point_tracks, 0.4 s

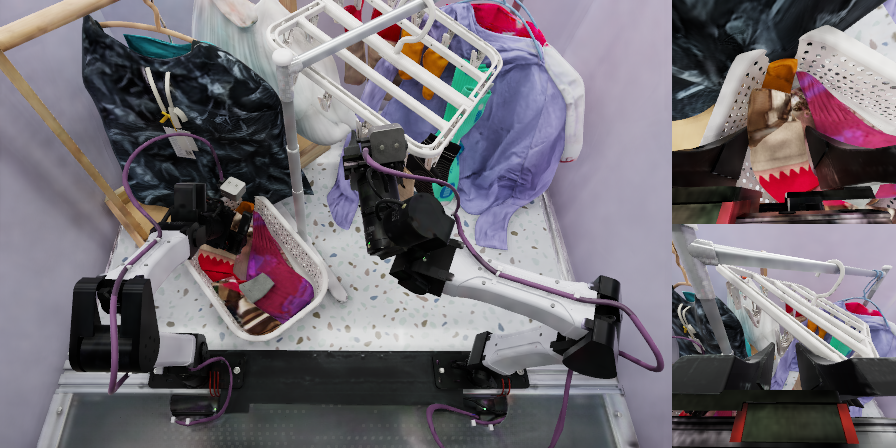R 48 -141 662, -13 -96 25, 99 -14 -2, 33. L -262 22 1022, 24 -14 96, 91 37 -17, 86. Camera 957, 1 -49 -87
0: (378.6, 206.8, 0.632)
1: (350.1, 136.7, 0.662)
2: (383.3, 131.8, 0.661)
10: (201.1, 242.0, 0.906)
11: (247.1, 241.5, 1.013)
12: (209.2, 225.0, 1.031)

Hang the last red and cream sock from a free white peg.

0: (375.8, 206.3, 0.637)
1: (348.5, 136.3, 0.667)
2: (381.4, 131.9, 0.666)
10: (201.2, 242.1, 0.906)
11: (245.3, 240.7, 1.014)
12: (211.0, 225.8, 1.030)
